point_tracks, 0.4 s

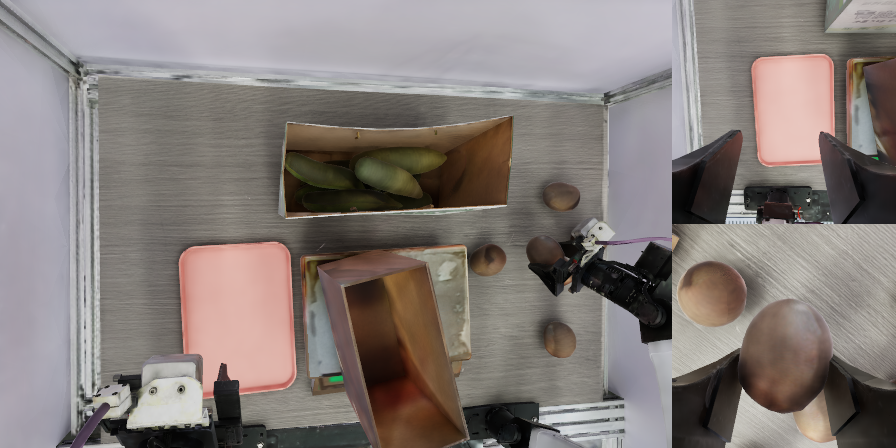R 426 66 833, -55 -46 69, 75 -63 18, 60. L -161 165 452, -12 -68 73, 99 0 17, 65. Camera 852, 17 1 -99
0: (604.9, 290.5, 0.749)
1: (532.3, 269.5, 0.825)
2: (558.3, 244.1, 0.840)
10: (171.2, 499.9, 0.364)
11: (229.6, 371.0, 0.459)
12: (149.3, 375.3, 0.445)

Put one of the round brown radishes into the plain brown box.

0: (615.6, 294.0, 0.727)
1: (547.5, 263.1, 0.804)
2: (561.1, 250.0, 0.810)
10: (171.2, 499.9, 0.364)
11: (229.8, 370.9, 0.459)
12: (149.2, 375.3, 0.445)
